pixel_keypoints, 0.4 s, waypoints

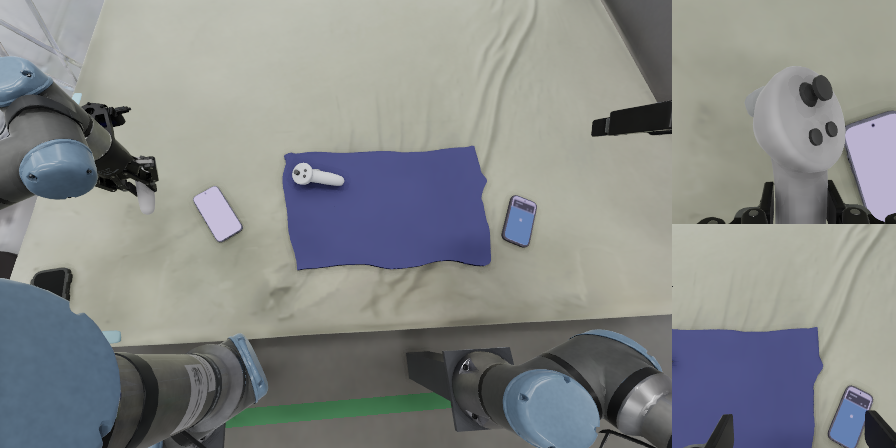R 386 -130 388, -9 -18 98, 99 -7 8, 87. L -449 -83 679, -4 35 94, 95 -26 14, 37. Camera 756, 4 -35 -94

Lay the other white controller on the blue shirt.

L372423499395462495387465503
